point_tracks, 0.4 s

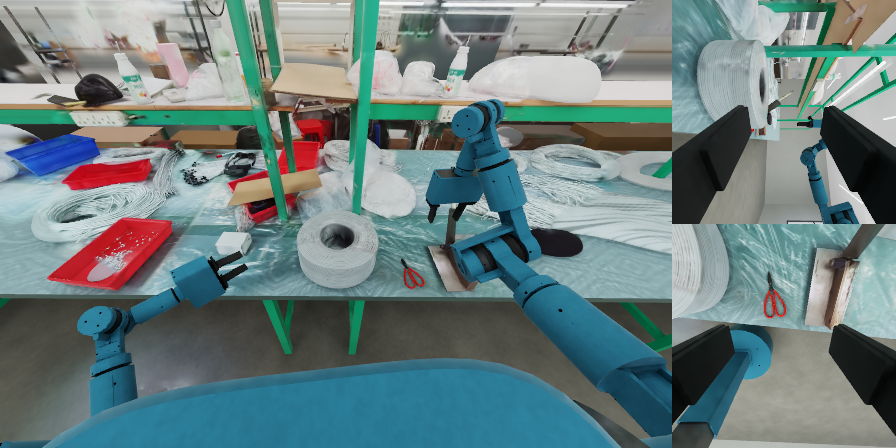R 327 -22 695, 0 72 69, 99 -8 7, 72. L -287 114 684, 77 -42 47, 2 -73 -68, 52. Base. Head -6 43. Camera 766, 0 -73 -68
0: (458.1, 183.6, 0.612)
1: (429.1, 218.0, 0.691)
2: (458.1, 215.8, 0.698)
10: (197.5, 284.2, 0.627)
11: (236.6, 254.5, 0.659)
12: (243.1, 269.3, 0.708)
base: (0.000, 0.000, 0.000)
head: (-0.096, 0.748)

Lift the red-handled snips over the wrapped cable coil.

0: (458.1, 183.5, 0.612)
1: (429.1, 217.9, 0.691)
2: (458.1, 215.7, 0.698)
10: (197.4, 284.3, 0.627)
11: (236.6, 254.6, 0.659)
12: (243.0, 269.2, 0.708)
base: (0.018, 0.009, 0.005)
